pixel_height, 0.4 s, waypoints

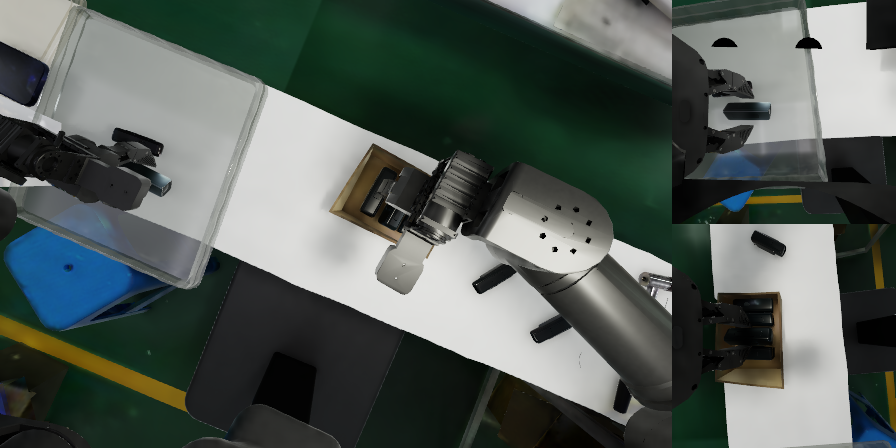R 111 653 9, 0 100 0, -88 0 48, 38. L -366 664 50, 1 100 0, -48 0 -88, 56. Camera 718, -1 100 -5, 100 1 0

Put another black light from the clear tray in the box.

R400200051499500500462 L139182049500500500501
